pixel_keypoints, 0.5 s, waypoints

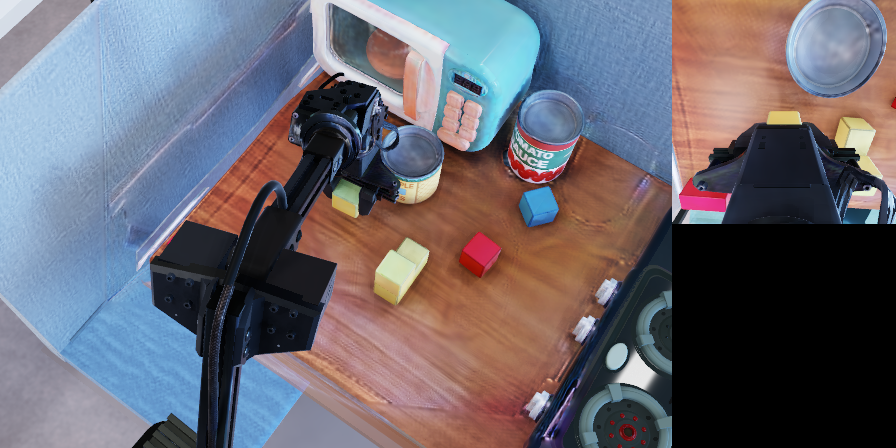R 16 -34 904, 0 45 90, 87 44 -22, 29. Camera 848, 0 -44 -90

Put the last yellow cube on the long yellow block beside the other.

R571398464554483465572498471
